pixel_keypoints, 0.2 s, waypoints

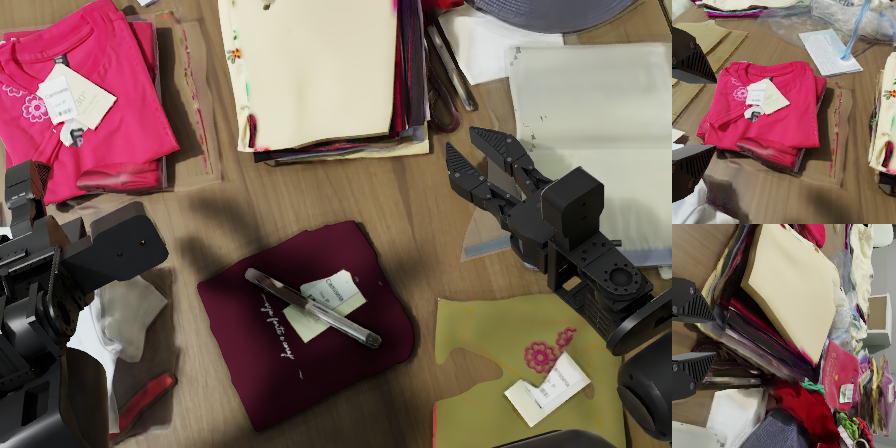R 154 -90 827, -49 -62 61, 83 -55 11, 29. L -287 -23 714, -27 -45 85, 30 80 52, 59. Camera 860, 0 -20 -98

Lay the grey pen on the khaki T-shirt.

R693451503613372504651340504 L212550501241514503200413500
